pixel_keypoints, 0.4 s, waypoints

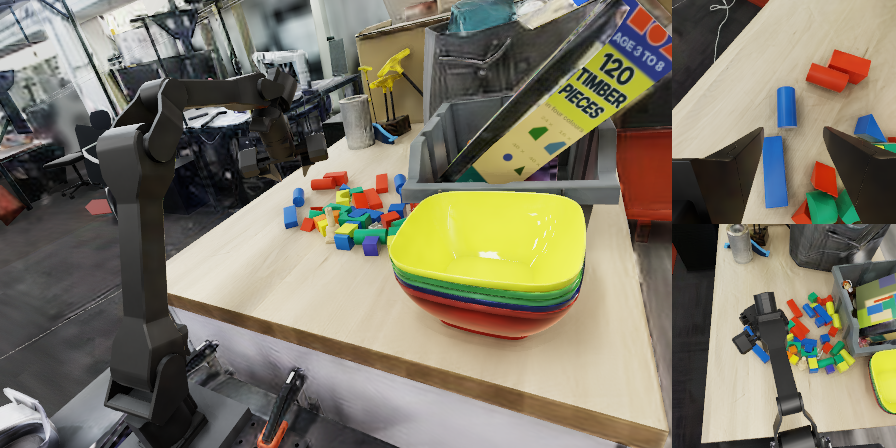R -102 -112 828, 13 47 87, 98 -21 -4, 53. Camera 353, -21 -86 -46

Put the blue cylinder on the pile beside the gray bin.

R451411595447461582477450584
